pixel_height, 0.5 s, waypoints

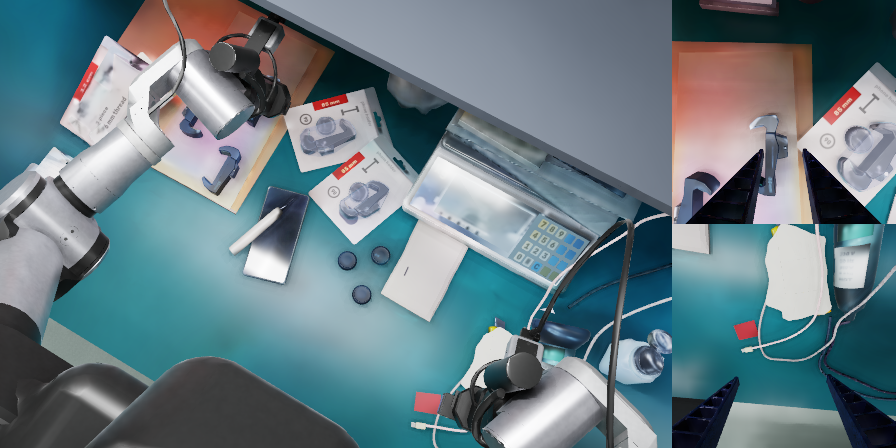R 206 954 -38, 0 100 0, 94 0 -35, 89. L -110 1025 495, 23 87 44, 88 0 -47, 41. Camera 1092, 0 97 25, 100 0 0

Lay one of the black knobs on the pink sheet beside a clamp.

R486424139500500500501 L311197065500542500501
